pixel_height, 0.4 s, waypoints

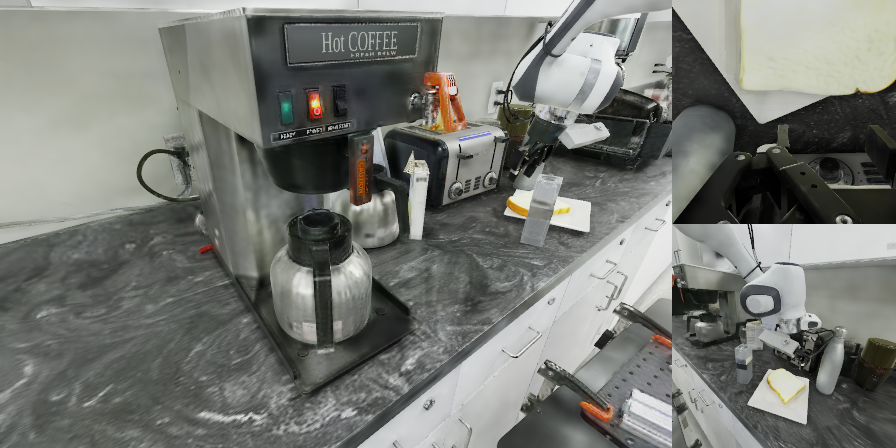R 488 335 857, -12 96 25, -88 1 -47, 60. Camera 418, -1 48 88, 100 3 0

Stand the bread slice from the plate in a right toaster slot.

R518178075497502501499
